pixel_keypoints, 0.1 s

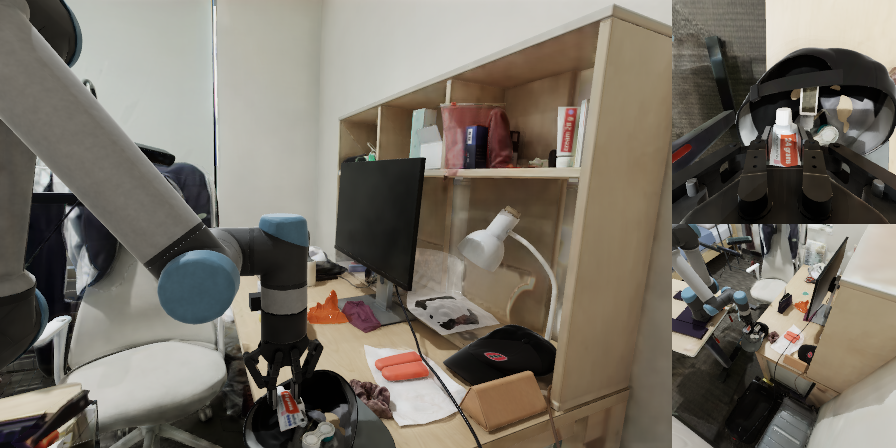R -88 287 553, -2 99 14, 92 -3 40, 27. Camera 451, 3 -99 -14

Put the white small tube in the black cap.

R445681518439781528450776508
